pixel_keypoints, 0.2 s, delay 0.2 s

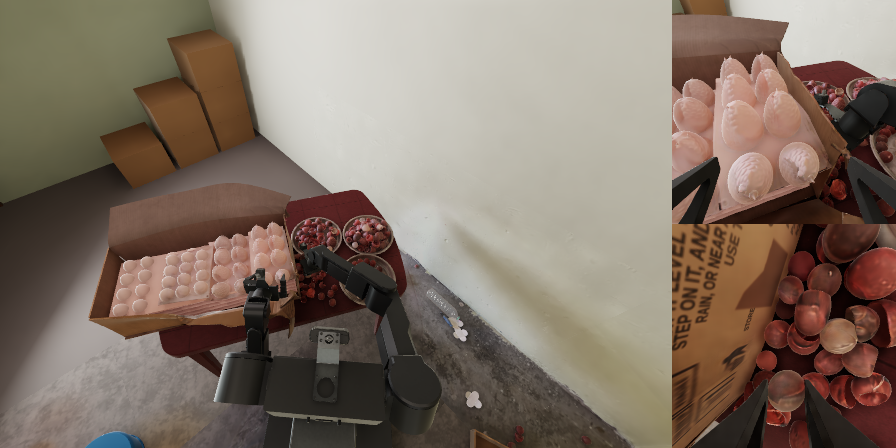R -128 224 1275, -33 61 72, 78 -25 57, 28. L -244 193 1023, 4 -50 87, 100 4 -3, 99. Camera 1204, 1 -63 -78

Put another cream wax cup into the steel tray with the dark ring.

R482552496472575500478571494
